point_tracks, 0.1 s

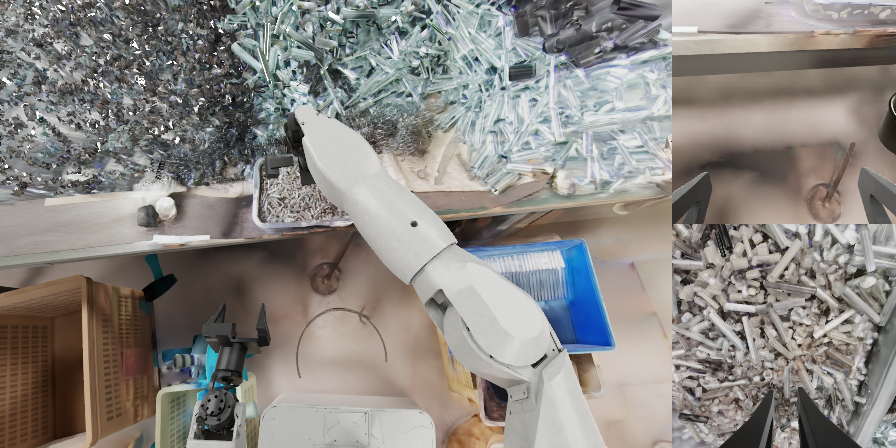R -43 -107 829, 4 29 96, -14 -95 30, 15. L -211 193 808, 4 -77 64, 100 0 -6, 89. Camera 1378, -3 -29 -96
0: (312.5, 153.3, 0.714)
1: (318.5, 185.0, 0.824)
2: (316.7, 171.5, 0.834)
10: (231.0, 362.3, 0.731)
11: (266.9, 309.2, 0.804)
12: (219.7, 308.3, 0.811)

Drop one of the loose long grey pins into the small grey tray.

0: (312.6, 154.8, 0.721)
1: (318.4, 185.9, 0.831)
2: (316.6, 172.2, 0.841)
10: (231.7, 361.8, 0.730)
11: (267.5, 308.7, 0.804)
12: (220.3, 307.8, 0.810)
